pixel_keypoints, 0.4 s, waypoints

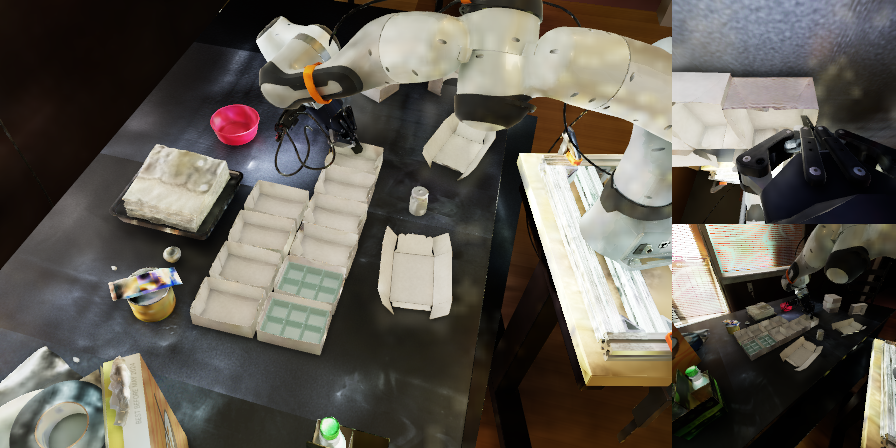R 48 -181 1317, 54 64 54, 26 -74 62, 2. Camera 916, 0 -65 -76

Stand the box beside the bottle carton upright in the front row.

R494330502522390501523384498
